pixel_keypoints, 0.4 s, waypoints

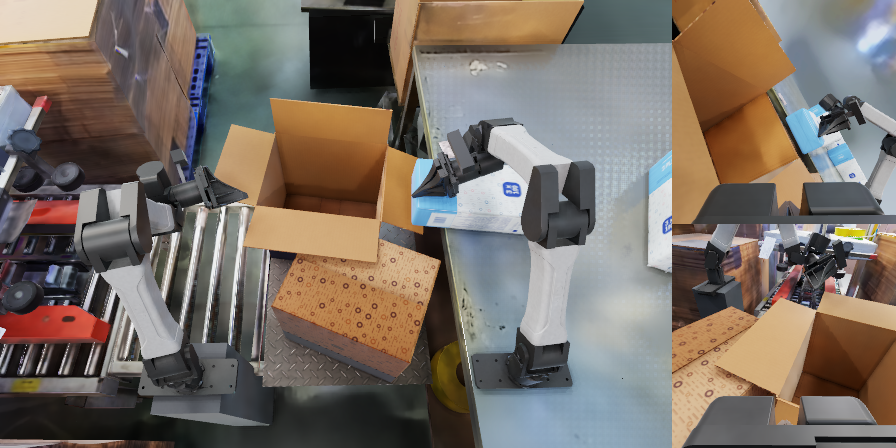R 195 -70 953, -93 33 18, -23 -88 41, 0. L -227 -66 964, 91 -32 25, 26 -1 -97, 0. Camera 1212, 0 -48 -88

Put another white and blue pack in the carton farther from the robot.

R662421459610442468608433470
